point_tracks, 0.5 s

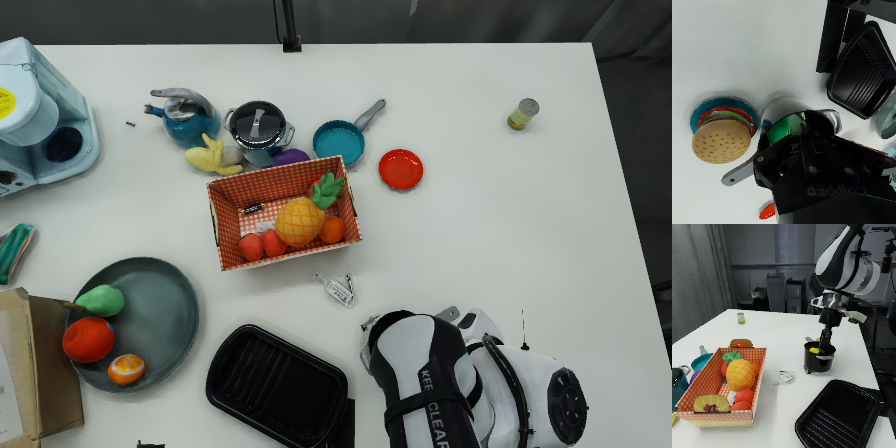R 90 220 683, -39 14 91, -92 -8 -38, 4. Camera 782, 0 -29 -96
0: (428.0, 361.4, 0.574)
1: (392.5, 348.4, 0.687)
2: (380.9, 349.1, 0.678)

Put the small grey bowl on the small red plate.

0: (432.9, 358.8, 0.516)
1: (396.8, 345.1, 0.631)
2: (385.7, 345.7, 0.625)
